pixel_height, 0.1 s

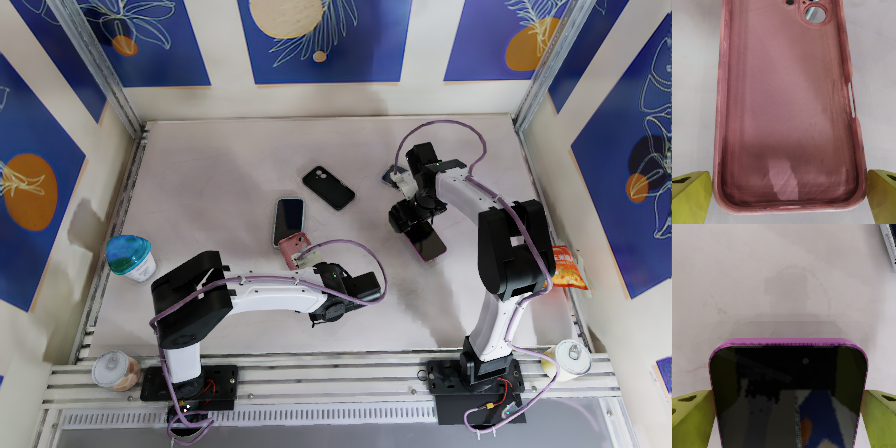R 180 896 545, -10 97 20, 88 -1 48, 71. L -61 896 373, -23 78 59, 90 -6 42, 75. Camera 952, -1 86 51, 100 1 0

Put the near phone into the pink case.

R415210069502504502485 L332269068507511496486
